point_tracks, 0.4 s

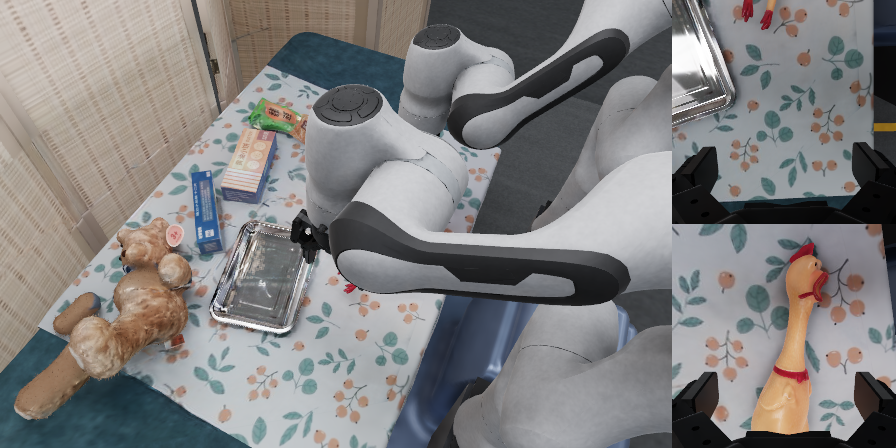R 155 -95 1045, 0 59 81, 78 51 -37, 85. L 1 70 771, -3 58 81, 87 41 -26, 85. Camera 981, 1 -58 -81
0: (419.1, 135.1, 0.949)
1: (390.3, 166.0, 1.065)
2: (432.8, 190.0, 1.026)
10: (339.9, 224.6, 0.674)
11: (367.5, 285.7, 0.757)
12: (307.3, 255.4, 0.785)

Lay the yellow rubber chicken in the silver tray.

0: (402.8, 163.5, 0.951)
1: (376.2, 190.1, 1.068)
2: (416.5, 216.8, 1.028)
